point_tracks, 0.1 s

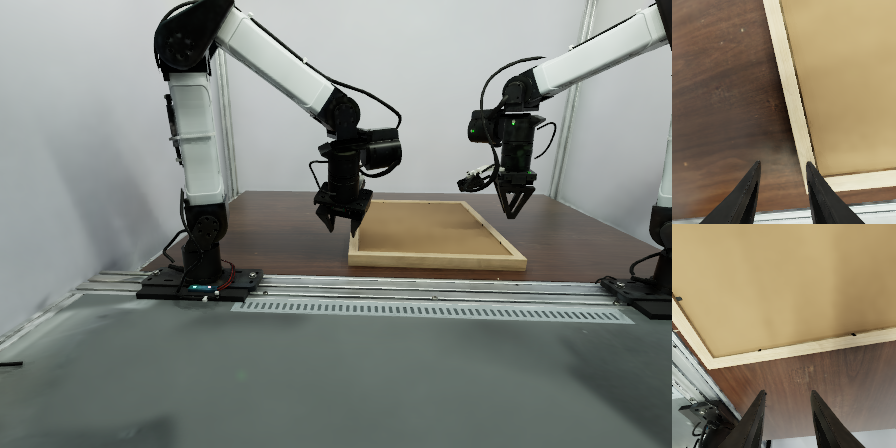R 379 -30 777, 4 95 31, 26 -30 92, 44. L 15 10 742, 1 75 66, 95 21 -25, 46. Camera 303, 0 -95 -31
0: (516.3, 154.4, 0.740)
1: (512.6, 214.1, 0.747)
2: (507.1, 206.2, 0.806)
10: (343.7, 181.1, 0.662)
11: (358.5, 232.3, 0.734)
12: (328.4, 225.5, 0.750)

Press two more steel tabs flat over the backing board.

0: (515.4, 163.7, 0.707)
1: (506.4, 225.4, 0.725)
2: (506.6, 215.2, 0.778)
10: (347.8, 174.7, 0.669)
11: (364.0, 229.5, 0.728)
12: (335.4, 221.0, 0.756)
